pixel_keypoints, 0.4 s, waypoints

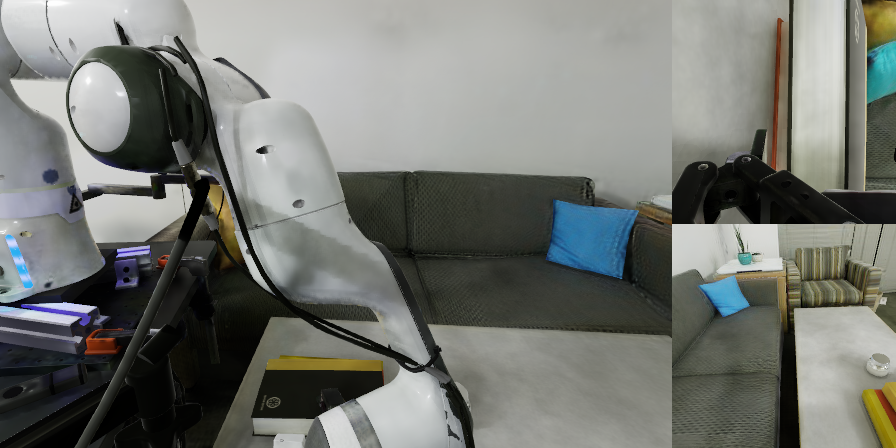R -27 351 648, -29 10 95, 1 -99 11, 89. Camera 617, 0 -95 -32

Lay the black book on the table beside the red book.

R503820596484823580485732580
